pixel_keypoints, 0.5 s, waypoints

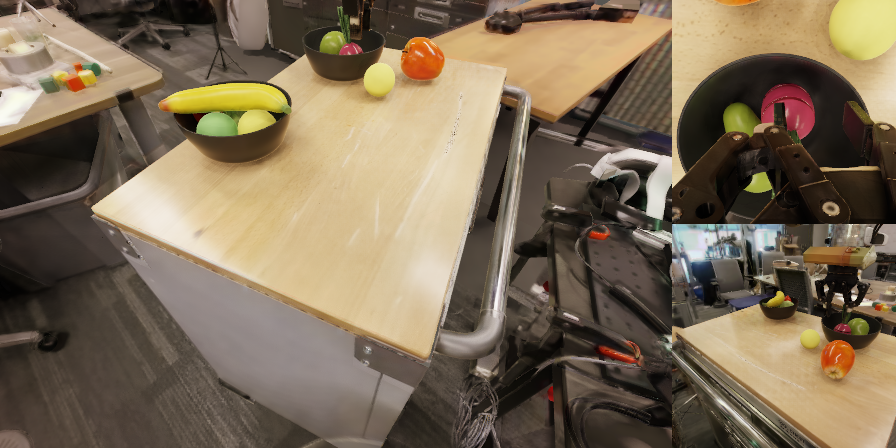R 46 -370 618, 4 67 74, -37 70 -61, 46. Camera 300, 0 -68 -73

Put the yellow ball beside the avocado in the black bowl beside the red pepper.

R525116512528207512515224506
